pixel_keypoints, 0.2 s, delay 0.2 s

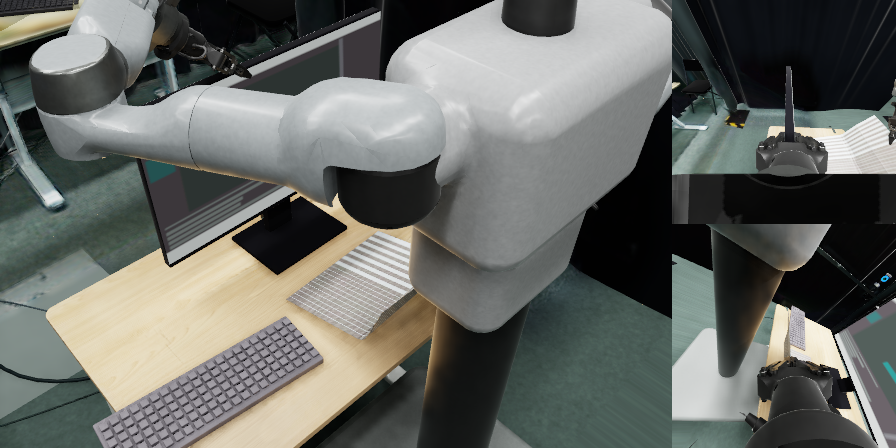R 215 50 1150, -72 64 26, -63 -76 13, 2. L -175 -288 1223, 55 16 82, 69 46 -56, 22. Camera 1044, -1 -74 -67

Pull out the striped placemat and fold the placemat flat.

R656422490610498492604487494 L364238497412276504405270493
